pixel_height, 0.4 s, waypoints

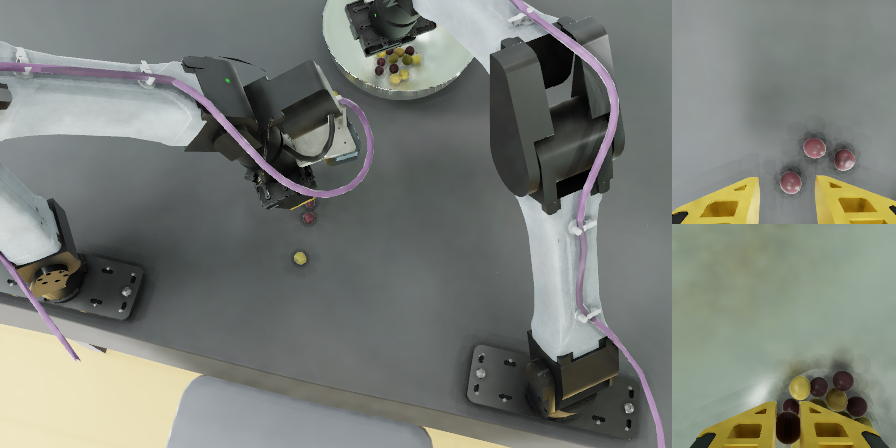R 61 806 572, -13 94 31, 93 0 37, 7. L -47 811 360, 27 96 11, 36 0 -93, 24. Camera 858, 0 94 35, 100 0 0

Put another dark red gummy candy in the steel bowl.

R382039049498503498495 L296186036499500502501
